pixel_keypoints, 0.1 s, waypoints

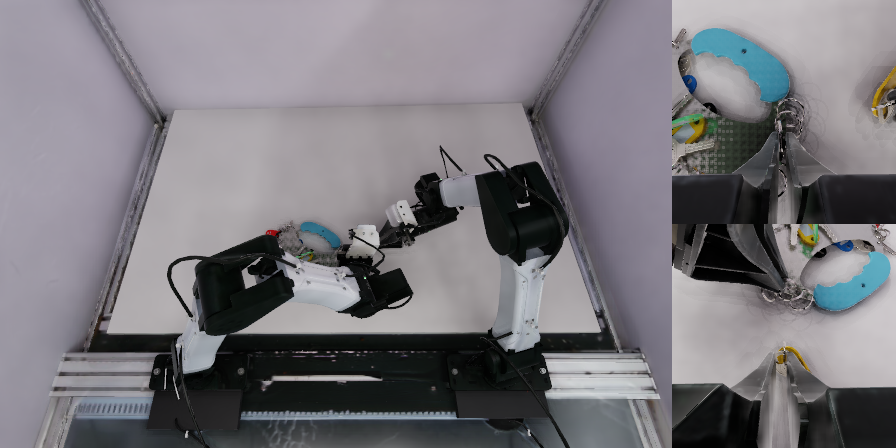R 93 47 903, -92 38 10, -34 -89 29, 3. L 16 81 897, -19 -58 79, 97 2 25, 2. Camera 853, -3 -49 -87

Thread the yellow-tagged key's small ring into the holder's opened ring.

R585501501539533502537524499 L516601503516544500509543503
